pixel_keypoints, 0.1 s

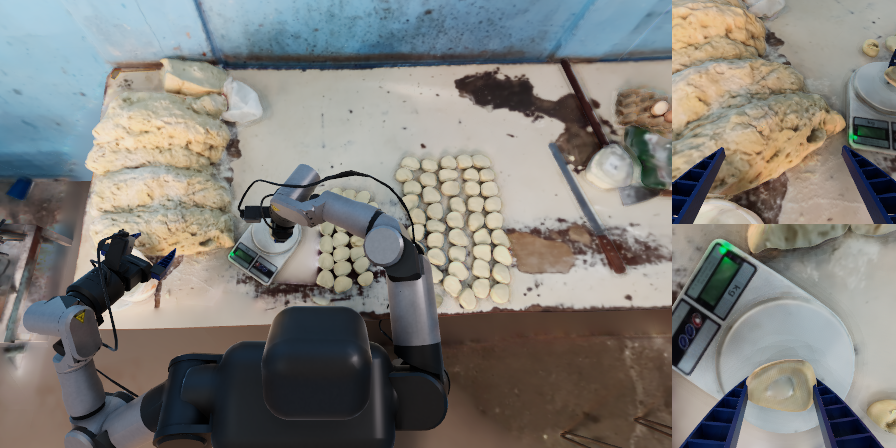R -173 18 1129, -31 31 90, -1 -94 33, 53. L -470 55 987, 29 -50 82, 92 38 -10, 102. Camera 1144, 2 -33 -95

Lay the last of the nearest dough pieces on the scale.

R450490505442525506443495503
